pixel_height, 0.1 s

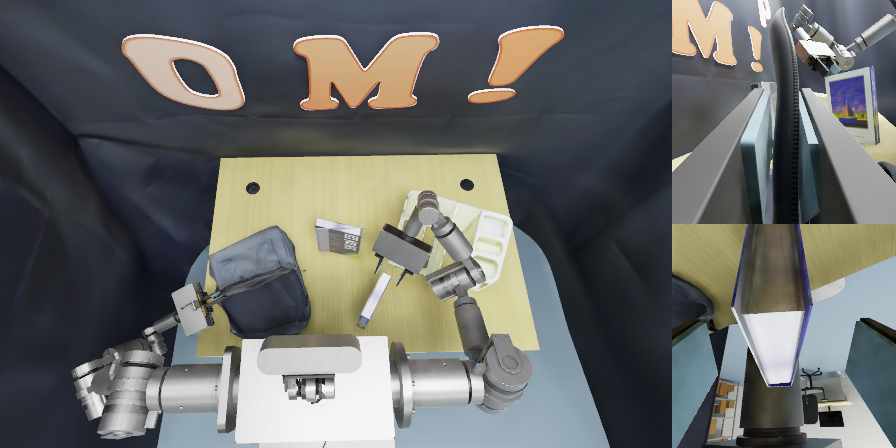R 161 1079 289, -29 82 -50, 87 0 -50, 65. L -376 1162 244, 88 -31 37, 42 14 -90, 10. Camera 1334, 0 92 39, 100 0 0

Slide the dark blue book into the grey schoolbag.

R387276247500501501499 L220295172500500500494
